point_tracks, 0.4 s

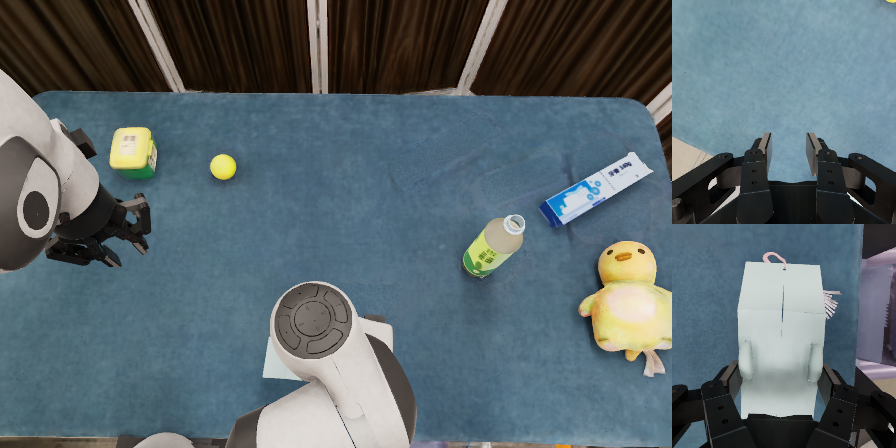R -21 207 707, 0 38 93, -11 92 -37, 64. L -295 37 647, 6 47 88, 86 -47 19, 31. Camera 859, 0 -37 -93
0: (320.0, 349.3, 0.596)
1: (325.6, 331.5, 0.723)
2: (319.0, 388.2, 0.692)
10: (77.8, 207.8, 0.541)
11: (142.1, 241.6, 0.652)
12: (107.4, 259.3, 0.642)

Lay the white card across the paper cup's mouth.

0: (320.3, 350.5, 0.610)
1: (325.7, 332.7, 0.737)
2: (319.1, 388.0, 0.706)
10: (77.7, 207.9, 0.541)
11: (142.1, 241.7, 0.652)
12: (107.2, 259.4, 0.642)
